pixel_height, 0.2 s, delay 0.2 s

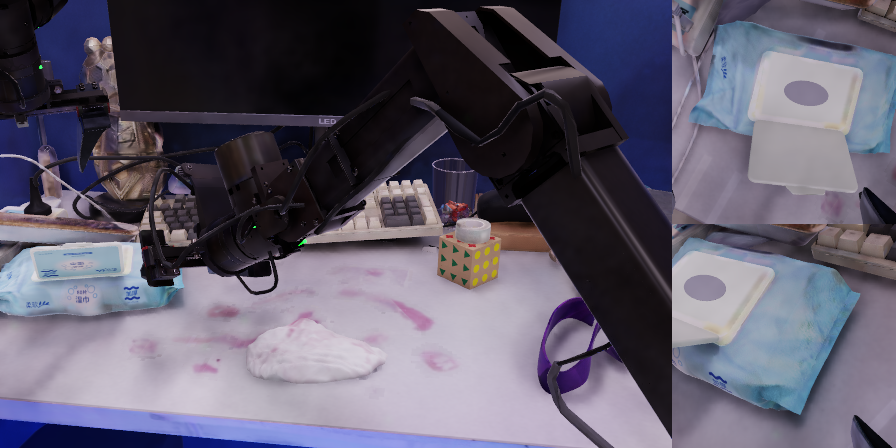R -179 342 714, -67 52 53, 71 24 66, 87. L -322 217 700, -9 94 33, 92 -4 39, 87. Camera 400, 0 37 93, 100 0 0

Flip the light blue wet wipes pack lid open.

R174238094510500509501 L036170183500500500499
